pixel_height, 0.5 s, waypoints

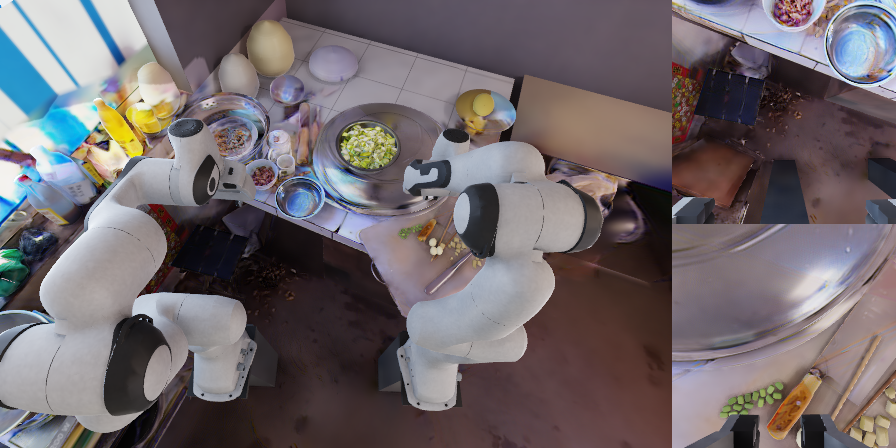R 335 976 640, 2 100 -4, 100 -2 -3, 22. L -298 821 517, -1 100 0, 100 1 -7, 78. Camera 1142, 2 88 48, 100 -2 0

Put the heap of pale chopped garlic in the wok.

R473253098504521502501
